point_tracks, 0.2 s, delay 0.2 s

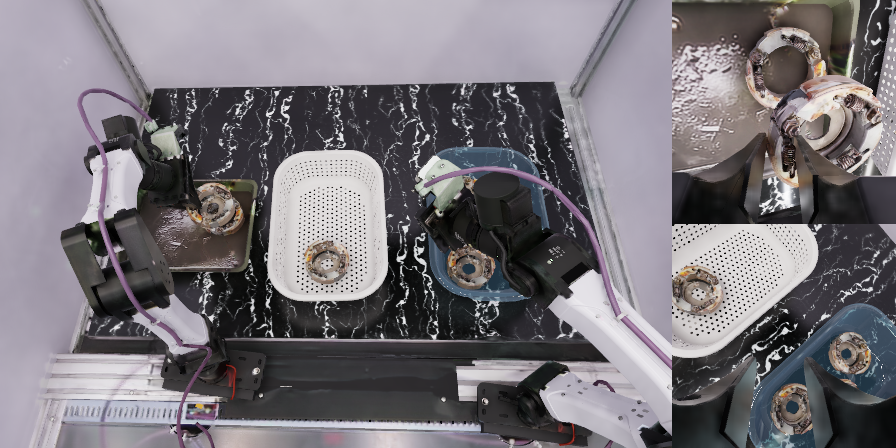R 161 -17 806, -52 -35 78, 65 -75 10, 41. L -303 -45 1002, 30 8 95, 95 -12 -29, 25. Camera 973, -4 -48 -88
0: (485.9, 240.7, 0.713)
1: (419.9, 227.2, 0.803)
2: (442.8, 200.2, 0.809)
10: (153.5, 194.9, 0.888)
11: (200.9, 201.0, 0.995)
12: (182.2, 204.0, 1.009)

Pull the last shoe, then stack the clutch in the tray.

0: (485.9, 240.7, 0.713)
1: (420.0, 227.2, 0.803)
2: (442.8, 200.2, 0.809)
10: (158.3, 201.3, 0.911)
11: (199.5, 210.0, 1.021)
12: (191.5, 211.9, 1.027)
